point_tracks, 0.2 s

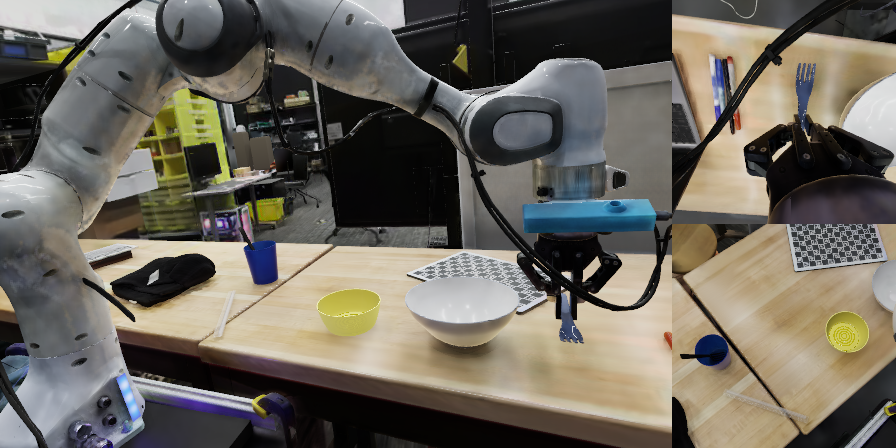R 340 125 624, 12 97 23, -92 2 39, 15. Camera 371, -13 -96 -23
0: (566.4, 230.7, 0.597)
1: (579.0, 309.5, 0.617)
2: (552.4, 308.1, 0.631)

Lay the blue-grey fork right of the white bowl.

0: (576.1, 253.4, 0.607)
1: (583.2, 329.5, 0.631)
2: (567.8, 328.6, 0.639)
